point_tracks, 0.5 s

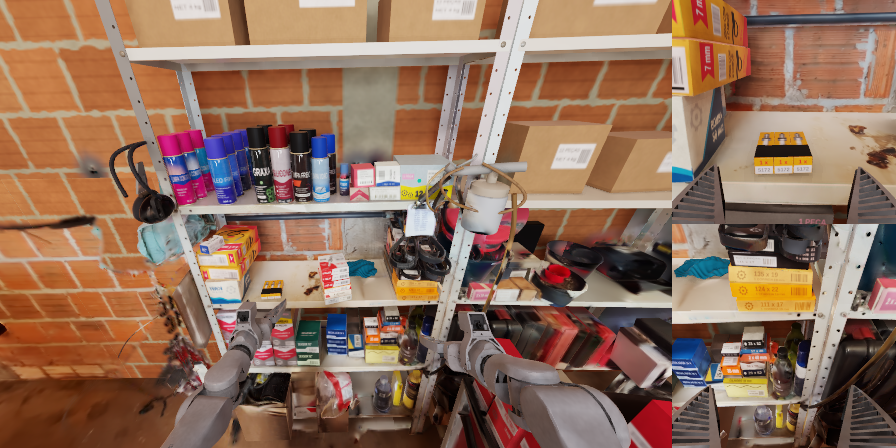R 307 323 694, 4 22 97, 100 -2 -4, 119. L -242 274 858, 0 -22 97, 100 -2 -1, 118. Base. Camera 676, -2 -89 -46
0: (464.9, 350.7, 0.577)
1: (420.0, 338.6, 0.696)
2: (470.1, 338.7, 0.691)
10: (255.6, 324.1, 0.741)
11: (286.5, 302.5, 0.858)
12: (246.9, 303.1, 0.859)
base: (0.000, 0.000, 0.000)

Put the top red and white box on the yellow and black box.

0: (464.9, 350.7, 0.577)
1: (419.9, 338.5, 0.696)
2: (470.0, 338.6, 0.691)
10: (254.7, 325.8, 0.734)
11: (286.3, 303.8, 0.850)
12: (245.8, 304.4, 0.851)
